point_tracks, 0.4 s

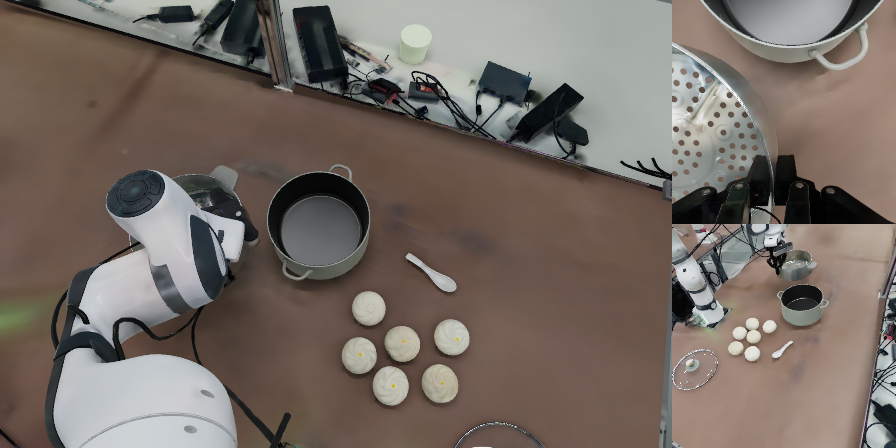R -232 93 783, 1 36 93, 65 70 -28, 3. Camera 953, -1 -36 -93
0: (204.2, 252.1, 0.672)
1: (220.6, 265.2, 0.787)
2: (226.9, 273.2, 0.780)

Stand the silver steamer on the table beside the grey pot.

0: (207.3, 261.3, 0.734)
1: (222.1, 272.7, 0.848)
2: (227.1, 279.5, 0.843)
